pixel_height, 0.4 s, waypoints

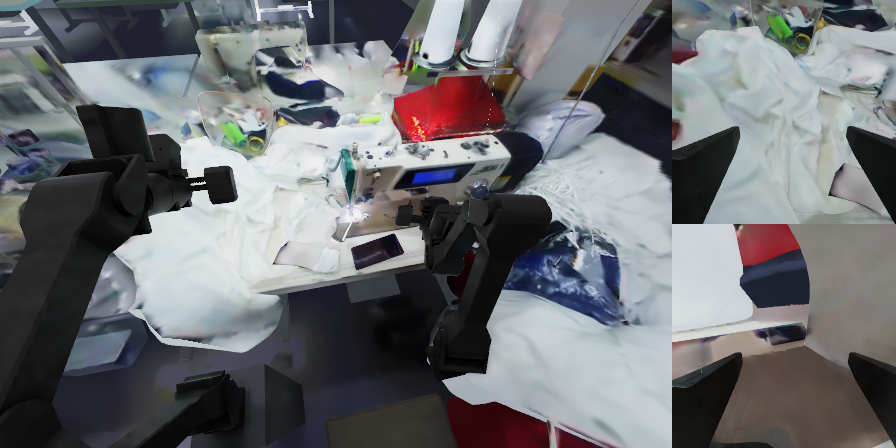R 274 583 500, 11 25 96, 99 0 -11, 86. L -276 348 342, -13 66 74, 99 0 17, 86. Camera 624, 0 81 59, 100 0 0

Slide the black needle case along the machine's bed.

R425204039501503500461 L195188276500500500500
